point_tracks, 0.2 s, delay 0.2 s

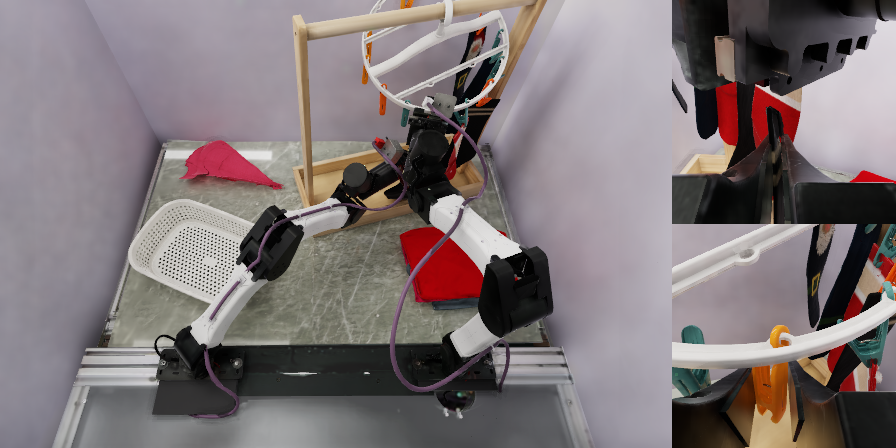R 217 -249 859, 27 -88 40, 96 23 -14, 23. L 229 -166 909, 85 -50 -18, 36 79 -49, 7. Camera 957, 2 -52 -85
0: (419.6, 159.1, 0.811)
1: (419.6, 115.8, 0.862)
2: (437.8, 119.4, 0.856)
10: (386.3, 182.3, 0.931)
11: (431.1, 161.0, 0.903)
12: (425.9, 153.5, 0.916)

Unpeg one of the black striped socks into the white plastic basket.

0: (418.2, 158.0, 0.806)
1: (423.3, 114.7, 0.853)
2: (431.9, 116.4, 0.850)
10: (384.3, 175.4, 0.915)
11: (427.4, 148.7, 0.880)
12: (423.1, 143.0, 0.889)
